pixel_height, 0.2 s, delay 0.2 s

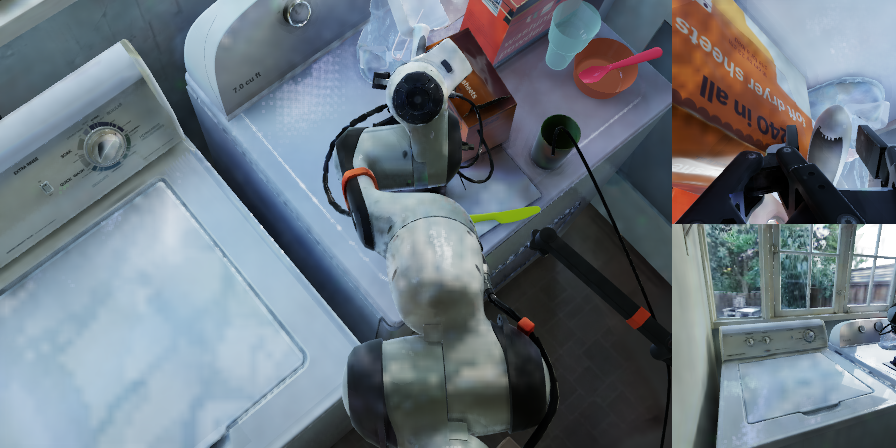R 136 1175 698, 8 82 56, -99 0 14, 44. Camera 1295, 0 94 34, 100 0 0

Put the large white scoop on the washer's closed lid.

R413082120501500500496
